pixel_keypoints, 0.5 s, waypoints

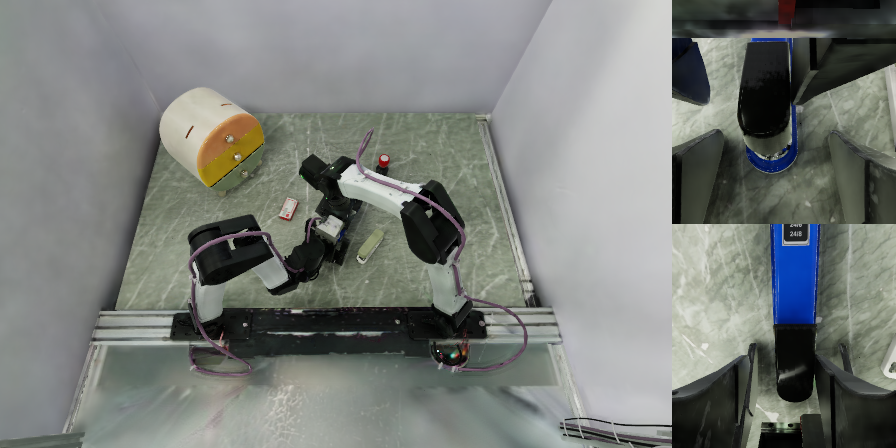R 1 -10 996, 11 22 97, 86 46 -20, 50. L -2 33 1017, 49 -60 63, 85 47 -22, 77. Camera 936, 1 -46 -89

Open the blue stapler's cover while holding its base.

R496485506491494506514511502 L477558500513528501486506499
